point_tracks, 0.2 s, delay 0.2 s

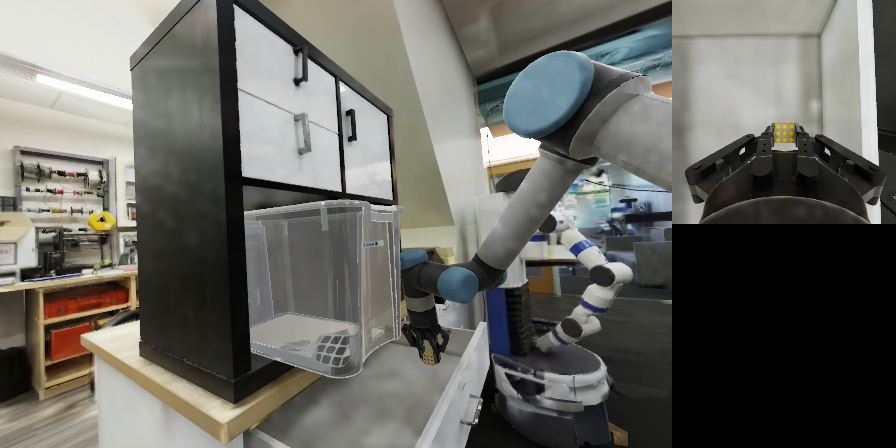R 260 364 760, 22 96 18, 80 -7 -59, 27. Camera 281, -6 -100 4
0: (422.6, 316.3, 0.738)
1: (421.4, 353.4, 0.774)
2: (438.4, 357.0, 0.746)

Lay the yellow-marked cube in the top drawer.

0: (422.7, 320.6, 0.736)
1: (426.8, 358.5, 0.764)
2: (434.1, 360.0, 0.752)
